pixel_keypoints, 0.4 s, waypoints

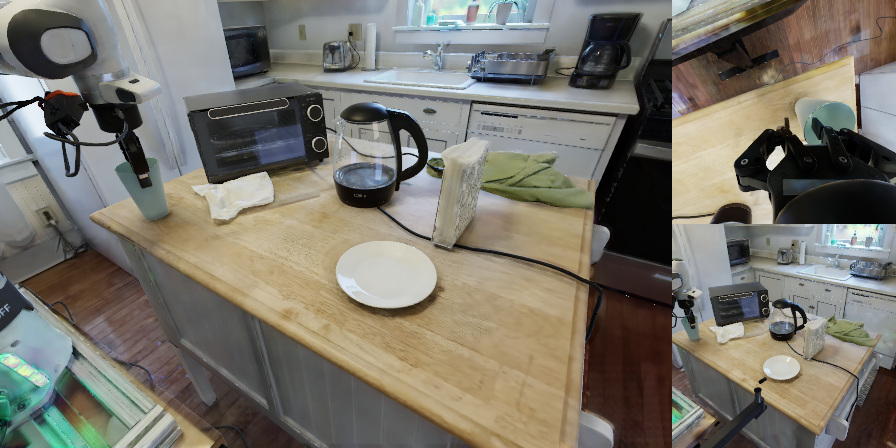R -417 -100 703, -2 78 62, -60 -51 62, 45. Camera 398, -4 -84 -55

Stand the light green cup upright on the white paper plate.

R286350499309435518306427483
